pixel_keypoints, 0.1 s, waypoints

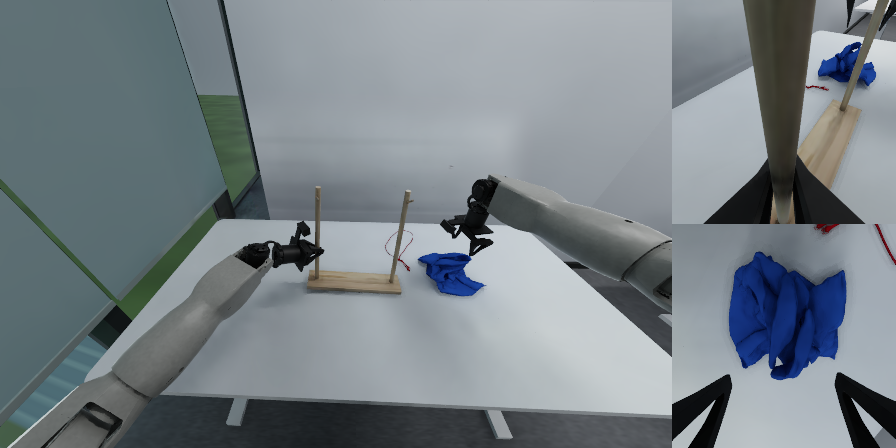R 444 70 748, -1 81 59, -17 -58 80, 89. L -55 90 723, 78 -1 63, 55 50 -67, 14. Base. Camera 654, 0 -81 -58

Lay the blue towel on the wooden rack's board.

R639480499 L451548507485545513482539500 B500500501
